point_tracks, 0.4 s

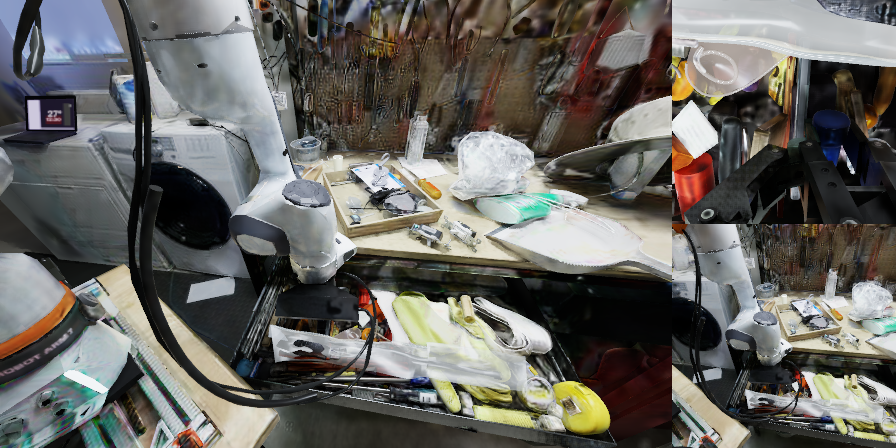R -36 211 585, 2 76 65, -100 -3 7, 25. Camera 372, -2 -80 -60
0: (317.2, 282.1, 0.507)
1: (330.1, 312.9, 0.584)
2: (311.5, 311.9, 0.587)

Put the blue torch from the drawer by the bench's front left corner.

0: (311.2, 277.6, 0.457)
1: (320.7, 311.7, 0.534)
2: (311.4, 311.1, 0.536)
